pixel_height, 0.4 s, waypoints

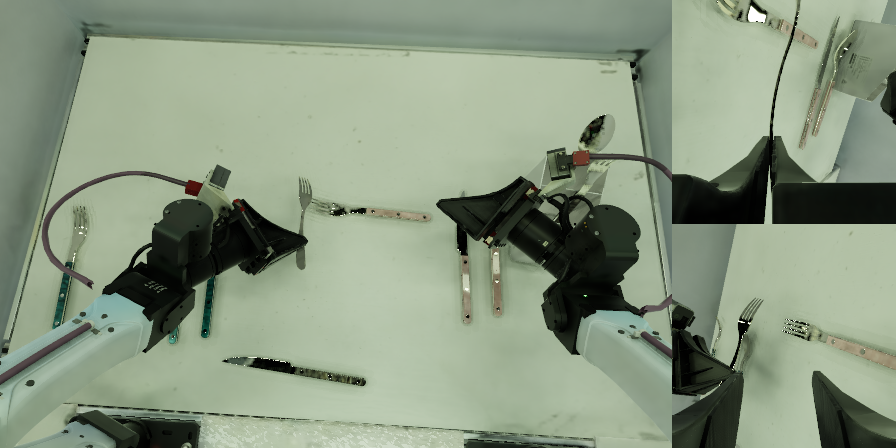R 171 603 207, -66 21 72, 49 85 20, 43. L -67 653 166, 66 53 53, 50 -84 22, 2. Camera 749, -1 96 28, 100 1 0

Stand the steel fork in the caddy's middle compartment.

R412198157490473536508 L313220131509524457498
